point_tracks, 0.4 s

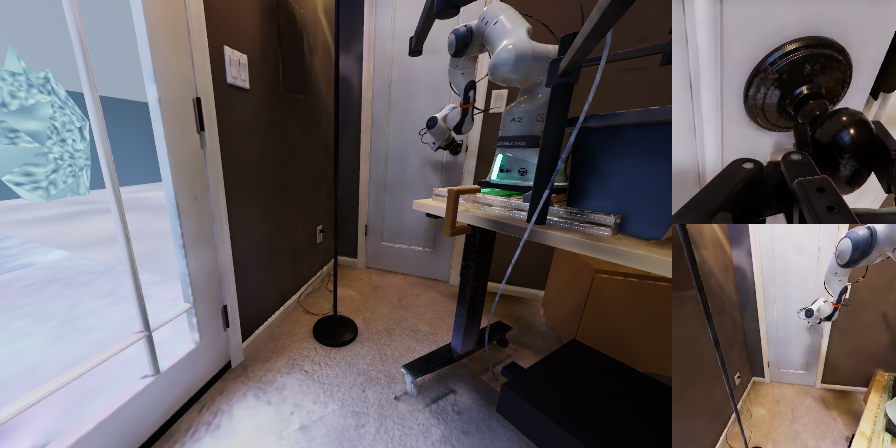R 714 -441 1575, 67 20 71, 72 6 -70, 36. Camera 903, 0 -96 -28
0: (448.1, 141.5, 1.490)
1: (450.9, 150.7, 1.594)
2: (460.5, 149.4, 1.556)

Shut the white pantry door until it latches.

0: (443.1, 144.0, 1.477)
1: (452.8, 150.9, 1.557)
2: (456.0, 149.5, 1.541)
